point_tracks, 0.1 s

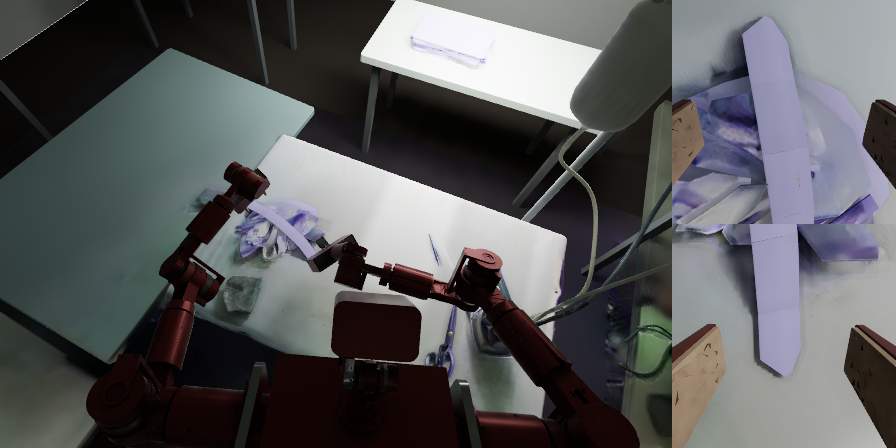R -46 98 1166, -34 11 93, 80 -49 35, 54. L -279 -81 1246, -2 20 98, 69 -70 16, 74. Camera 1142, 2 -50 -87
0: (334.1, 252.9, 1.054)
1: (312.2, 260.5, 1.153)
2: (330.8, 248.5, 1.179)
10: (246.8, 190.2, 1.129)
11: (264.5, 191.0, 1.253)
12: (244.5, 210.0, 1.239)

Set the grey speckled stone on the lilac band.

0: (340.6, 250.7, 1.029)
1: (319.6, 259.7, 1.131)
2: (339.9, 249.7, 1.154)
10: (244.3, 194.5, 1.097)
11: (264.8, 196.2, 1.220)
12: (241.9, 213.1, 1.209)
